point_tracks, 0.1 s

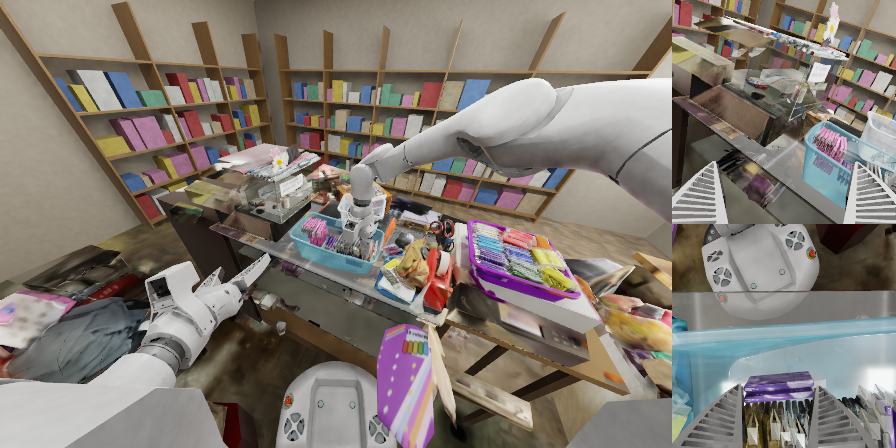R 75 125 749, -2 80 60, -89 -29 36, 64. L -236 105 496, 0 -30 95, 95 -29 -9, 119. Base. Camera 593, 2 -80 -60
0: (358.2, 232.2, 0.678)
1: (365.7, 260.2, 0.734)
2: (345.6, 252.6, 0.765)
10: (215.9, 295.7, 0.382)
11: (268.6, 257.6, 0.489)
12: (219.4, 272.1, 0.503)
base: (0.000, 0.000, 0.000)

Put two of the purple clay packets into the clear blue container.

0: (358.2, 232.4, 0.678)
1: (365.2, 260.1, 0.735)
2: (346.2, 252.9, 0.764)
10: (215.8, 295.6, 0.382)
11: (268.6, 257.6, 0.489)
12: (219.4, 272.1, 0.503)
